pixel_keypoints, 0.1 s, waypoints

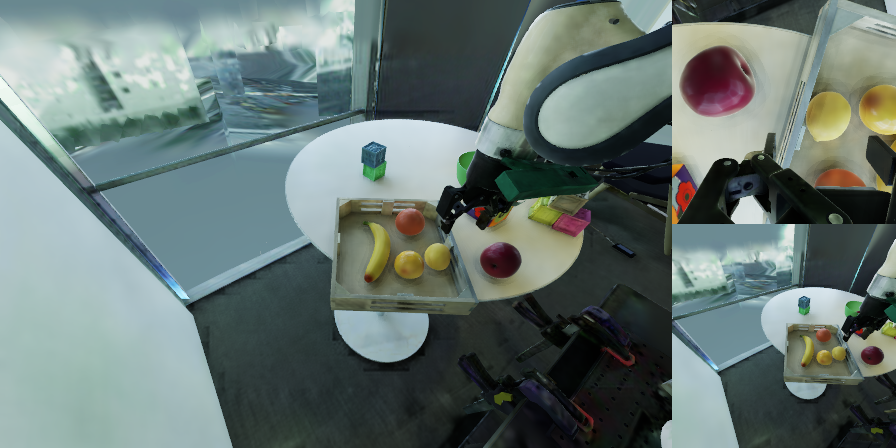R 260 7 513, -5 74 67, -97 12 -20, 76. Camera 493, 0 -70 -72

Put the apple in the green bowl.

R698442468686504490643523479
